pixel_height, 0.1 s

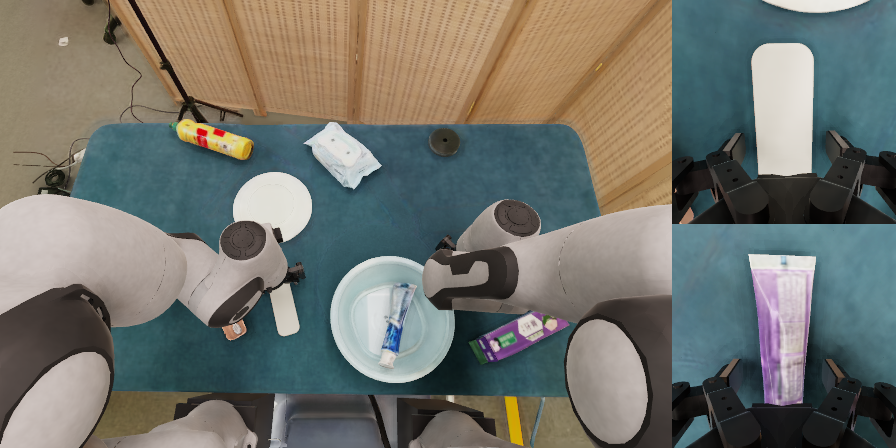R 276 851 213, 0 100 -1, 66 -1 -75, 70. L -147 855 182, 1 100 0, 96 -1 27, 71. Camera 871, -1 93 37, 100 1 0

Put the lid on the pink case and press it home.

R456271024500500500501 L278285015499500501501
